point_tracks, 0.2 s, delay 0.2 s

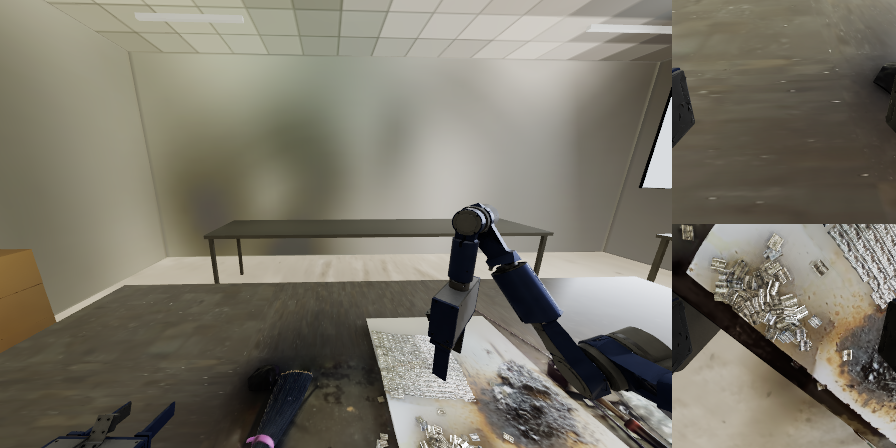R 245 292 468, 0 97 23, 71 -16 68, 86. L -401 399 454, 0 13 99, 100 1 0, 86. Base. Head 0 13. Camera 628, 0 -97 -23
0: (455.2, 309.4, 0.440)
1: (438.7, 373.2, 0.432)
2: (455.9, 344.4, 0.504)
10: (79.6, 469.2, 0.335)
11: (171.6, 412.6, 0.454)
12: (121.6, 412.1, 0.454)
base: (0.000, 0.000, 0.000)
head: (0.000, 0.233)

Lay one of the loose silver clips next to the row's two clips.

0: (455.2, 309.3, 0.440)
1: (438.7, 373.2, 0.432)
2: (455.9, 344.3, 0.504)
10: (79.6, 469.3, 0.335)
11: (171.6, 412.7, 0.454)
12: (121.6, 412.2, 0.454)
base: (0.017, -0.001, 0.010)
